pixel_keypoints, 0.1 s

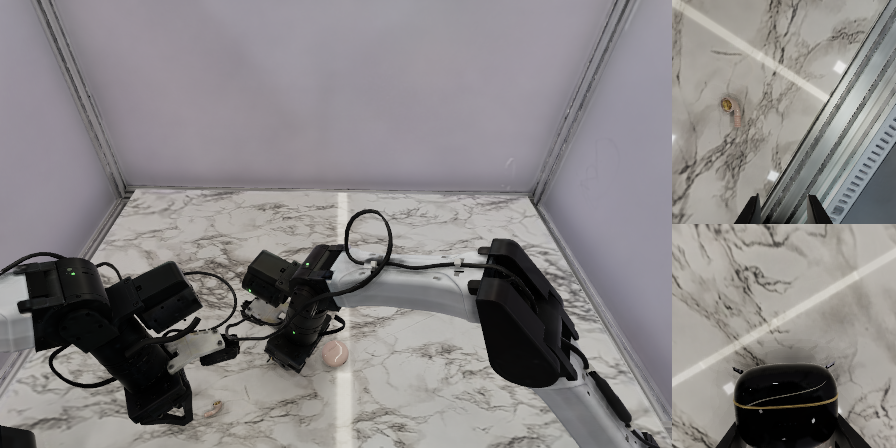R -76 226 705, -22 65 73, 47 -59 66, 51. L -215 257 557, 25 78 58, 52 40 -76, 30. Camera 673, 2 -75 -66

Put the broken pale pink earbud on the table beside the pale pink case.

R472650524454717528472678515 L302701526347780552339734547
